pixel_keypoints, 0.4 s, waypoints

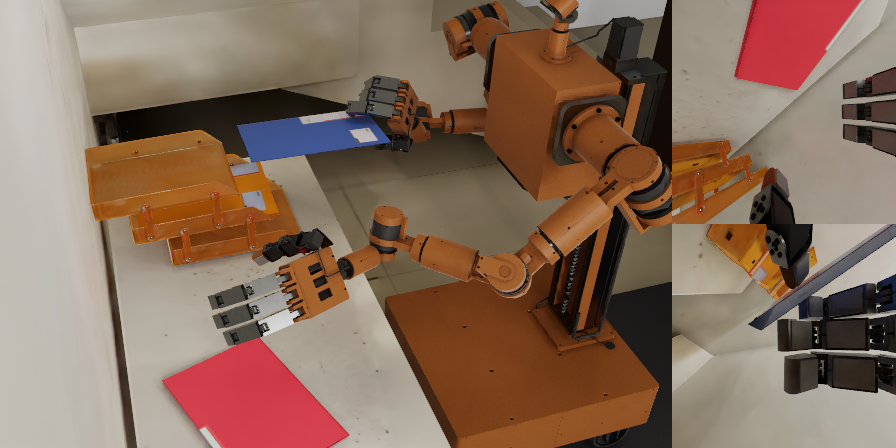R 40 -284 2229, -93 3 37, 19 89 41, 0, tips -142 -59 122, -122 -83 114, -70 -80 92, -52 -106 78. L -172 115 1757, -64 7 77, -31 89 -34, 115, tips -133 43 140, -208 171 110, -184 202 108, -153 224 98. Base. Head 0 42. Camera 1374, 0 -80 -61

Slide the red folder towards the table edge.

R557337501513335503515346503t500499499i500500501m501500500r499499500 L431600505417675507423590514t500500500i500500500m501499501r501499500 B500500500 E500499
